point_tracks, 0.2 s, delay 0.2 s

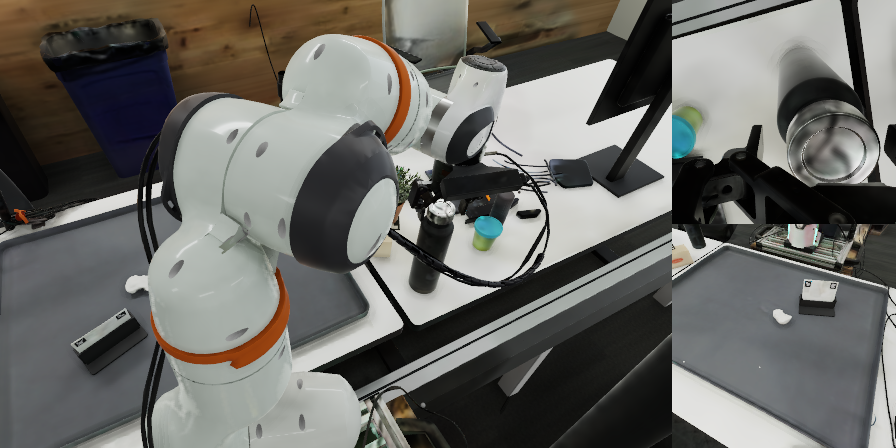R 222 -17 912, 0 68 73, -98 14 -13, 88. Camera 892, 0 -68 -73
0: (452.1, 172.4, 0.825)
1: (464.9, 212.7, 0.919)
2: (416.5, 219.5, 0.905)

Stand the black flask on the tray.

0: (452.0, 171.5, 0.822)
1: (464.6, 212.0, 0.917)
2: (416.0, 218.6, 0.903)
